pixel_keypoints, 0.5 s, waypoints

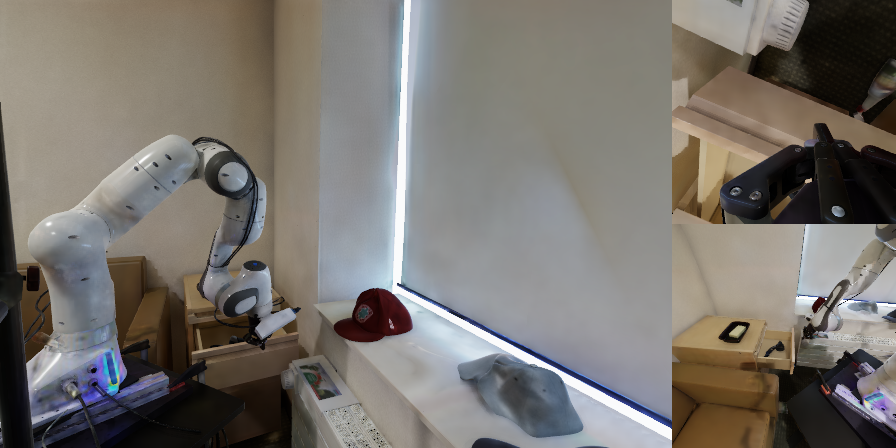R -259 430 1161, -4 88 47, -72 30 -63, 0. Camera 521, 2 -99 -12

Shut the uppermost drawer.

R424671509424702514422703520
